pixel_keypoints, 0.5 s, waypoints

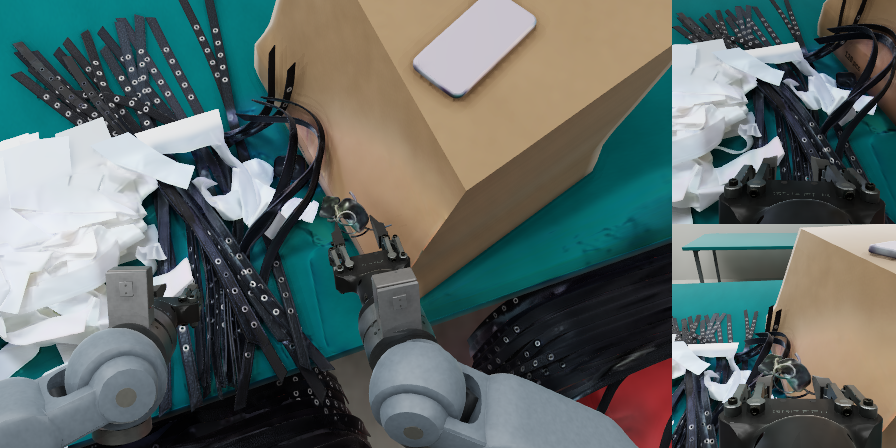R 24 1 953, -19 -56 81, 98 -19 10, 43. L -215 87 994, -1 -21 98, 100 -2 0, 37. Camera 1125, 0 -43 -90

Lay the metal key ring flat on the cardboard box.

R613469364571386379587381374 L294718570324678566288691561
